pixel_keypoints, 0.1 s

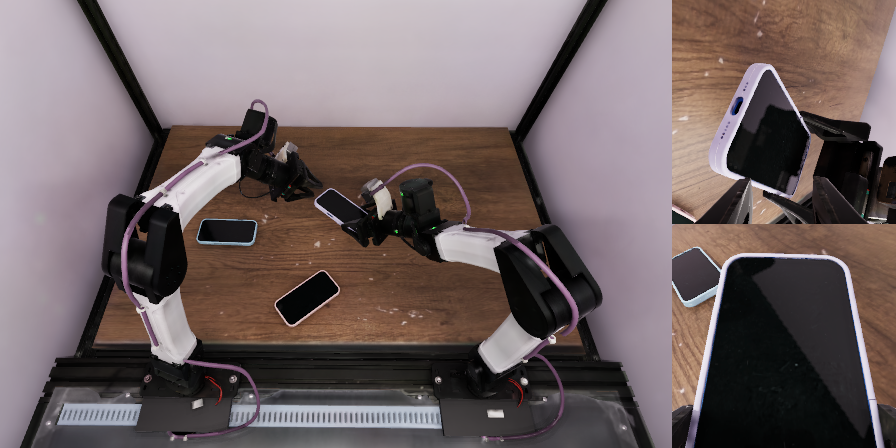R 46 -14 885, -77 -11 63, 58 -54 61, 75. L -51 -81 852, 74 25 63, 64 -57 -52, 27. Camera 845, 1 -54 -84

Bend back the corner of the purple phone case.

R563500500510504506527479494 L436429516485446518474461513
